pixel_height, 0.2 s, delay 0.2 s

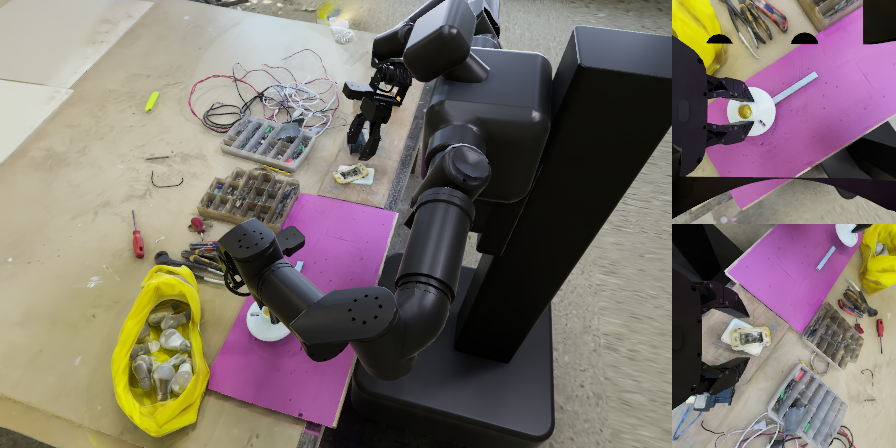R 65 882 1053, -34 93 -15, -35 3 94, 80. L -146 905 524, 1 100 5, 64 3 -77, 39. Camera 995, 0 75 66, 100 0 0

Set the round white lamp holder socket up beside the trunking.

R357154103503499499500 L270317081496501500461
